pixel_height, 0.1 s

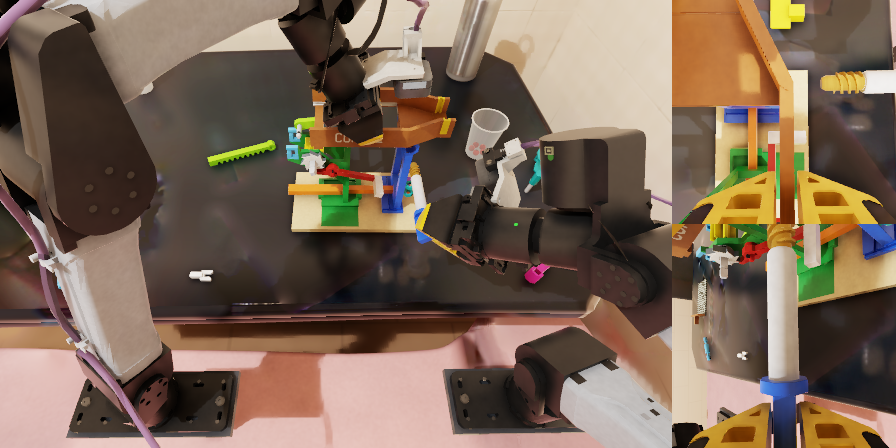R 118 379 260, -66 57 49, 66 75 1, 10. L 56 343 395, 49 87 0, 0 1 -100, 6. Camera 547, 0 82 57, 100 0 0

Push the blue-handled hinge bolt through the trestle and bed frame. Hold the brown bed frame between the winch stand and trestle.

R423213169501501503490 L375132204500500500494
